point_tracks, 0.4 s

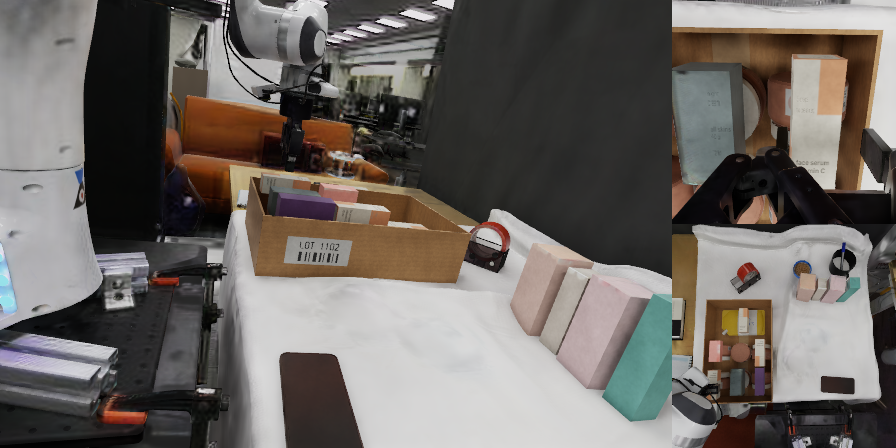R -118 -140 930, -20 93 31, -27 -35 89, 57. Camera 347, 19 -93 -31
0: (295.3, 114.7, 0.893)
1: (289.6, 169.3, 0.896)
2: (284.4, 162.2, 0.965)

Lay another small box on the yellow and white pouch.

0: (293.5, 132.1, 0.905)
1: (288.7, 185.9, 0.907)
2: (283.4, 178.0, 0.976)
